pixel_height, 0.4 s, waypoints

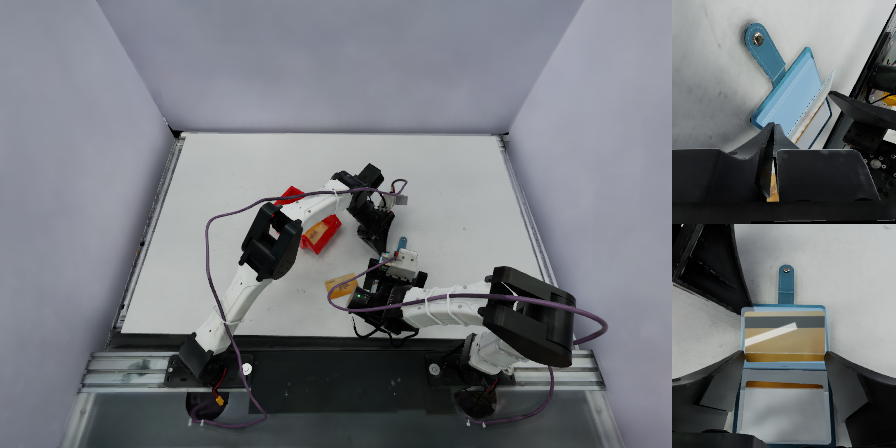R 152 822 337, 28 40 87, 95 -1 -30, 86. L 129 832 411, 64 68 -34, 43 -69 -58, 0. Camera 857, 0 86 51, 100 0 0

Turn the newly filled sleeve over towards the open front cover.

R406282080484499506509 L384252030499501500500
